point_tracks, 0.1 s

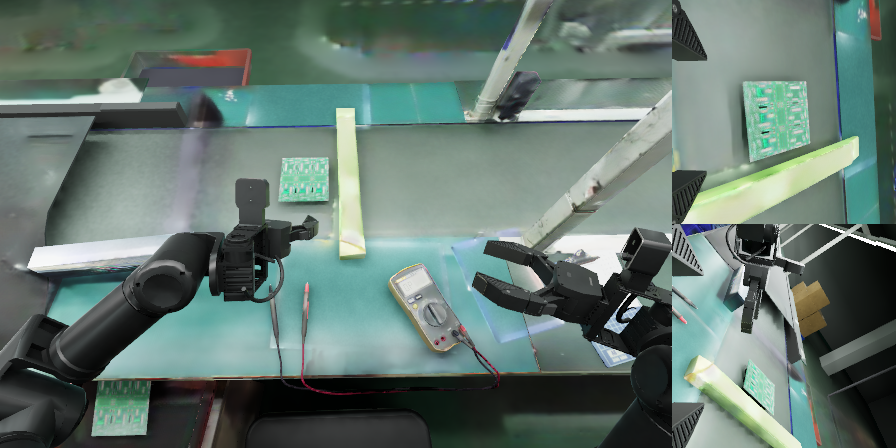R 229 58 545, -86 -30 42, 51 -39 77, 108. L -110 -13 704, 8 -26 96, 99 8 -6, 97. Camera 717, 0 -50 -87
0: (550.4, 284.9, 0.494)
1: (462.3, 277.5, 0.496)
2: (476.8, 242.1, 0.594)
10: (271.3, 233.9, 0.589)
11: (312.4, 220.5, 0.701)
12: (260.3, 216.2, 0.708)

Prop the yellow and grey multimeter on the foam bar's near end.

0: (518.9, 279.0, 0.505)
1: (435.0, 275.1, 0.495)
2: (446.6, 243.9, 0.603)
10: (237.3, 234.9, 0.572)
11: (288.0, 222.4, 0.683)
12: (231.0, 215.6, 0.692)
